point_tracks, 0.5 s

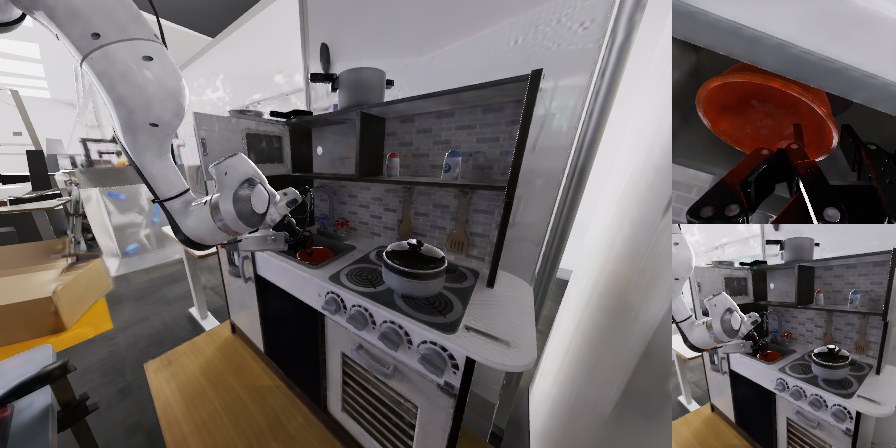R -98 89 664, 39 65 65, -89 9 44, 36. Camera 324, -1 -96 -29
0: (283.1, 228.0, 0.585)
1: (311.9, 252.4, 0.651)
2: (297.1, 252.9, 0.676)

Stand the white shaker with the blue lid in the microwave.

0: (274.6, 216.0, 0.553)
1: (305.8, 243.0, 0.619)
2: (290.5, 244.0, 0.643)
